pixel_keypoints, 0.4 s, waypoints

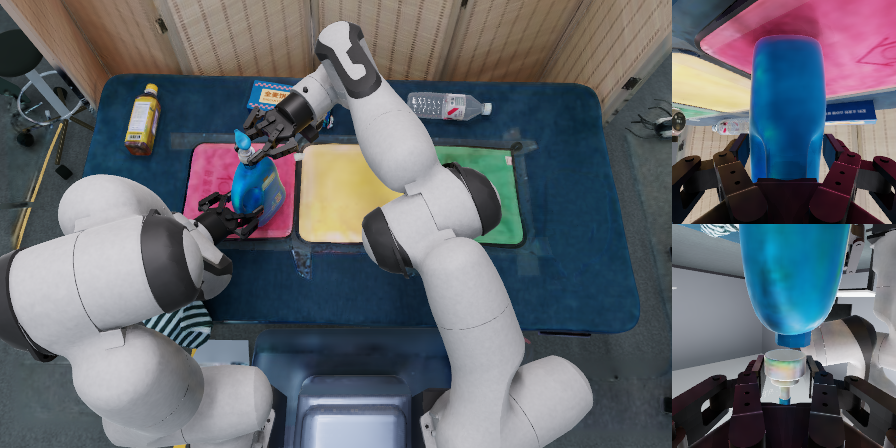R -183 -153 1027, -72 66 -22, 70 67 -25, 33. L -210 -51 1151, 53 -51 68, -81 -53 24, 65. Camera 1141, -1 -40 -92

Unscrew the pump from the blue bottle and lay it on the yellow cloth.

R453334482409385479416394487 L376506500404460496419475504
